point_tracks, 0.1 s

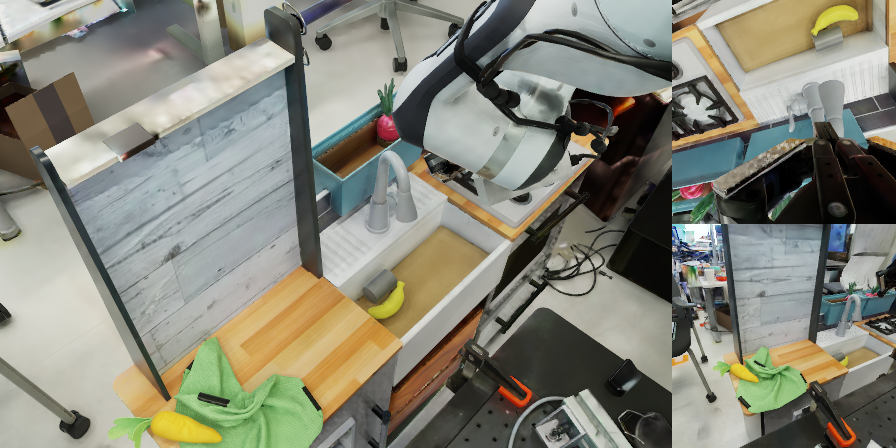R 173 -78 931, -18 33 93, -90 32 -29, 0. Camera 910, 0 -65 -76
0: (478.2, 138.4, 0.820)
1: (452.7, 171.9, 0.934)
2: (441.8, 175.8, 0.928)

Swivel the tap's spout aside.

0: (474.1, 145.8, 0.860)
1: (450.5, 175.1, 0.976)
2: (439.9, 178.9, 0.970)
